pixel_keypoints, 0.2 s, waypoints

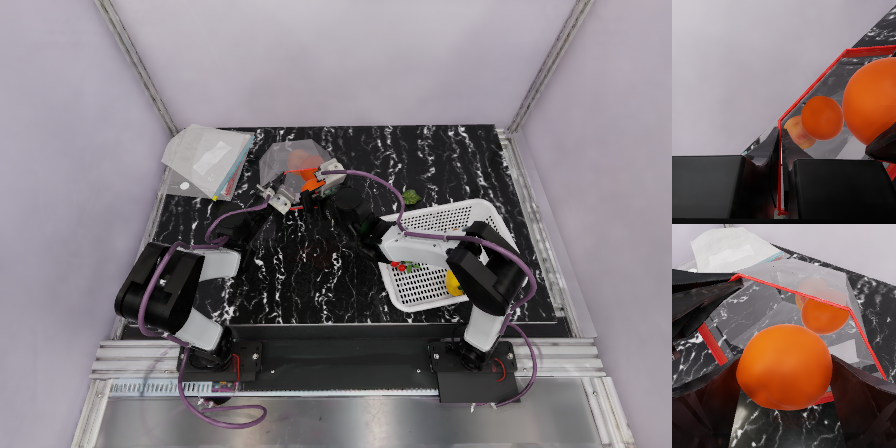R -51 -81 931, -54 -62 56, 83 -48 28, 75. L -135 -119 923, 54 -79 28, 73 61 31, 1. Camera 948, -1 -51 -86

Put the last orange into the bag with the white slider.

R496478557457447547485425545 L418485500449433499445426501
